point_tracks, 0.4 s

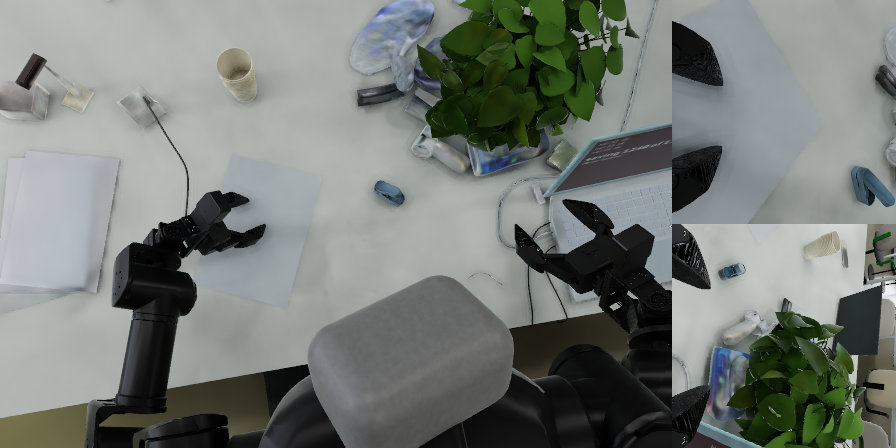R 349 -23 911, -37 -62 69, 89 -44 8, 92. L -177 -22 1142, 56 -25 79, 56 82 -14, 61. Camera 1130, 0 -17 -98
0: (584.8, 256.9, 0.829)
1: (508.8, 225.0, 0.906)
2: (564.5, 196.9, 0.916)
10: (213.9, 227.9, 1.048)
11: (264.9, 228.9, 1.137)
12: (244.8, 198.6, 1.148)

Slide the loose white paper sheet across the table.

10: (215.0, 235.2, 1.046)
11: (265.6, 235.6, 1.136)
12: (245.6, 205.9, 1.147)
